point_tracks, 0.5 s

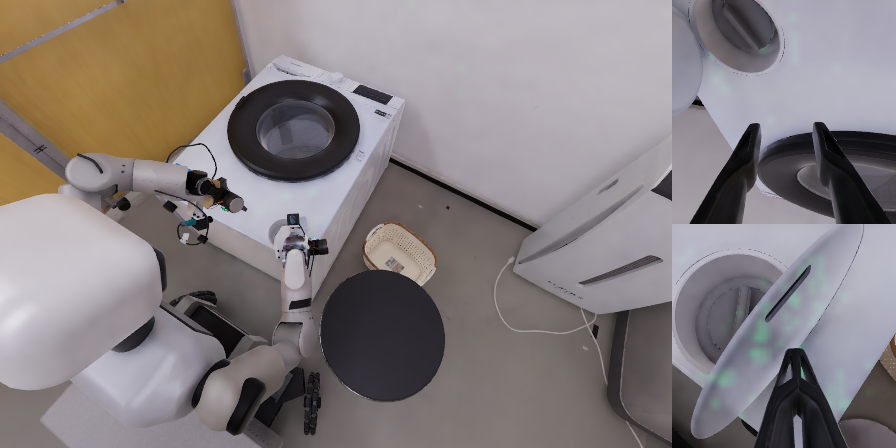R -108 33 848, -10 -34 94, 99 -11 6, 0. L -262 -46 797, 36 30 88, -81 -37 46, 28. Camera 1298, 2 -45 -89
0: (297.2, 253.5, 0.735)
1: (294.8, 235.9, 0.847)
2: (301.8, 235.2, 0.848)
10: (205.5, 189.0, 0.691)
11: (233.1, 204.0, 0.808)
12: (244.8, 210.2, 0.786)

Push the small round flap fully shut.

0: (287.8, 249.1, 0.743)
1: (286.5, 232.1, 0.855)
2: (293.4, 231.4, 0.856)
10: (205.5, 189.0, 0.691)
11: (233.2, 204.1, 0.808)
12: (244.7, 210.2, 0.786)
